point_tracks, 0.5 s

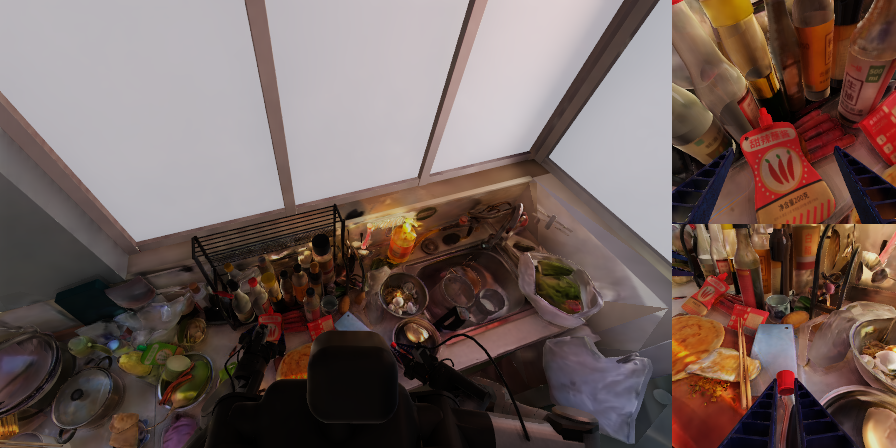R 207 428 1059, -69 -30 67, 69 -57 45, 17. L -241 382 1098, 14 -42 90, 96 28 -1, 95. Camera 1248, 1 -62 -79
0: (425.4, 367.2, 0.979)
1: (392.0, 350.2, 1.050)
2: (398.3, 342.3, 1.067)
10: (257.4, 356.0, 0.991)
11: (284.8, 333.6, 1.097)
12: (254.5, 324.6, 1.099)

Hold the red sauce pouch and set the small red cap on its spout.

0: (425.3, 367.2, 0.979)
1: (393.4, 348.4, 1.054)
2: (396.8, 344.1, 1.063)
10: (260.4, 346.3, 1.008)
11: (285.0, 327.1, 1.123)
12: (254.1, 321.7, 1.122)
